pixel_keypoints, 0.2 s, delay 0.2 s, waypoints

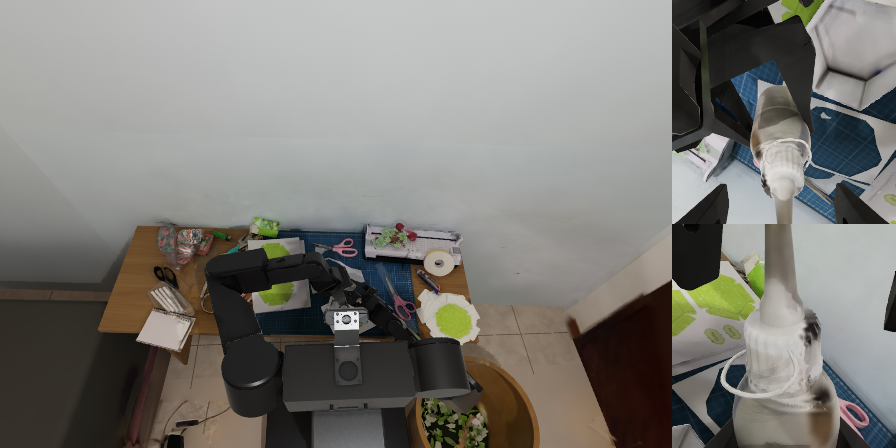R 40 215 1340, -68 -53 51, 61 -79 0, 41. L 16 199 1265, 30 22 93, -86 48 16, 52. Camera 1354, 2 -57 -82

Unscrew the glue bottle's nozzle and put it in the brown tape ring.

R536622500510593500513587500 L494584507497595505513582507
